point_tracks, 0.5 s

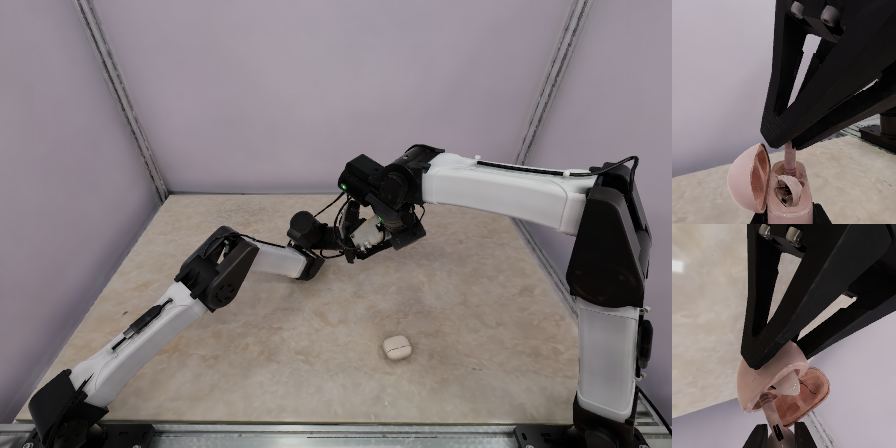R 136 6 700, 26 20 95, -43 -86 29, 13. L 115 34 742, 92 0 -39, -28 69 -66, 20. Camera 642, -1 -77 -64
0: (395.9, 214.2, 0.587)
1: (404.7, 233.9, 0.695)
2: (397.1, 220.2, 0.705)
10: (337.8, 238.4, 0.790)
11: (385.8, 245.8, 0.729)
12: (389.0, 232.8, 0.756)

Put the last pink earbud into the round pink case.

0: (394.6, 217.8, 0.591)
1: (402.6, 236.2, 0.701)
2: (395.8, 224.0, 0.709)
10: (337.9, 238.5, 0.790)
11: (386.1, 244.8, 0.732)
12: (388.8, 234.0, 0.754)
